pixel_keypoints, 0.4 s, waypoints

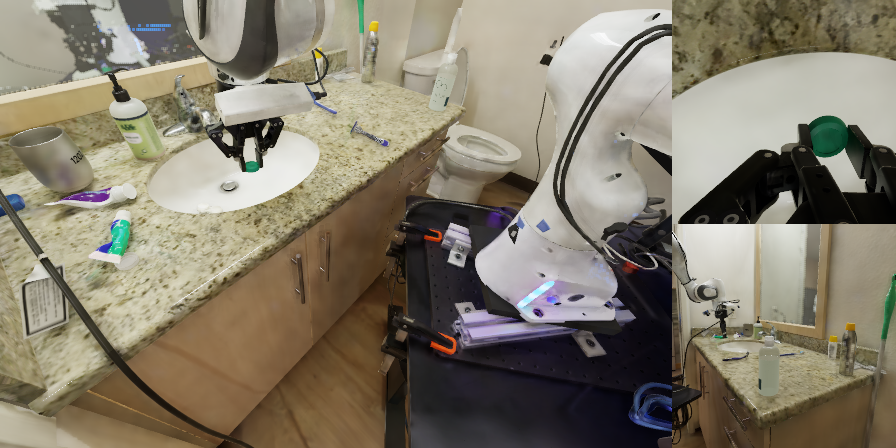R -170 -123 541, -14 64 76, -84 33 -43, 32. Camera 369, 4 -70 -71

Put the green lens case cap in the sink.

R396375808408432750401436779
